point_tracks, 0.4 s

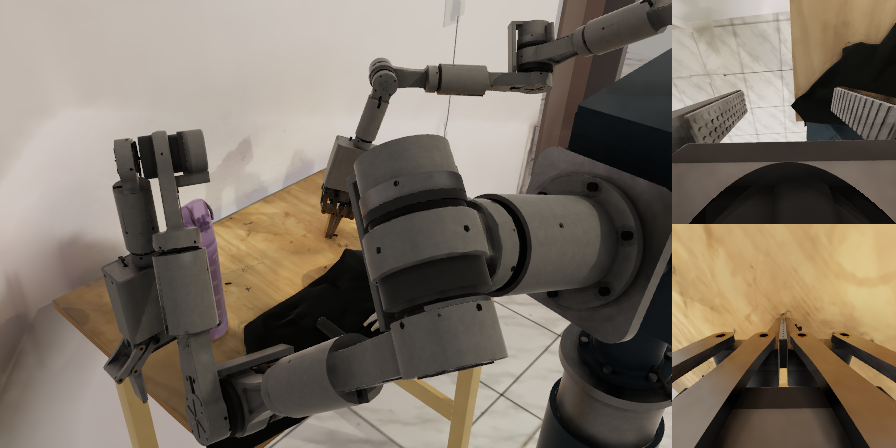R -12 11 1321, -31 81 49, 95 21 25, 0. L -216 205 855, 1 84 54, 72 -38 58, 81. Camera 750, 0 -84 -55
0: (348.7, 179.9, 1.261)
1: (325.3, 228.5, 1.318)
2: (334.6, 230.6, 1.323)
10: (157.6, 309.2, 0.790)
11: (204.3, 359.8, 0.884)
12: (138.4, 399.6, 0.826)

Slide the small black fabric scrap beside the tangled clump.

0: (361.1, 179.1, 1.265)
1: (337.4, 227.8, 1.321)
2: (346.6, 229.9, 1.326)
10: (157.6, 309.1, 0.790)
11: (204.2, 359.8, 0.884)
12: (138.4, 399.6, 0.826)
